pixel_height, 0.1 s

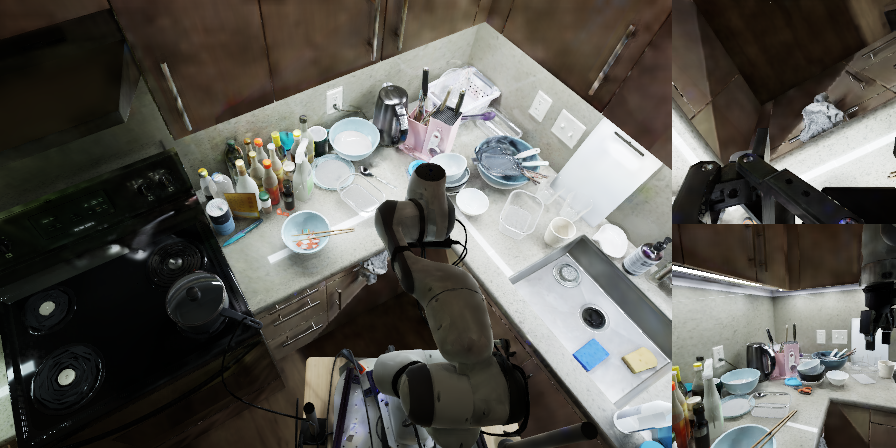R 219 1121 623, 1 100 -2, -100 1 2, 89. Camera 1456, 0 85 53, 100 0 0

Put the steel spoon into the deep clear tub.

R408238338502494502500
